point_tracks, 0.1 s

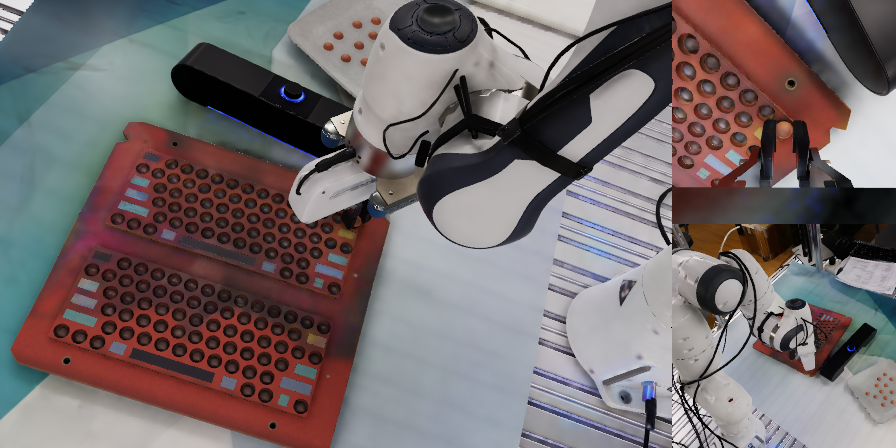R 25 -10 815, -17 48 86, 85 -37 37, 14. Camera 733, 18 -47 -87
0: (378.2, 162.5, 0.712)
1: (344.6, 220.9, 0.809)
2: (367.7, 211.0, 0.822)

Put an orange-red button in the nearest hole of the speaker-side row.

0: (377.8, 160.7, 0.707)
1: (345.8, 218.8, 0.806)
2: (365.5, 210.2, 0.817)
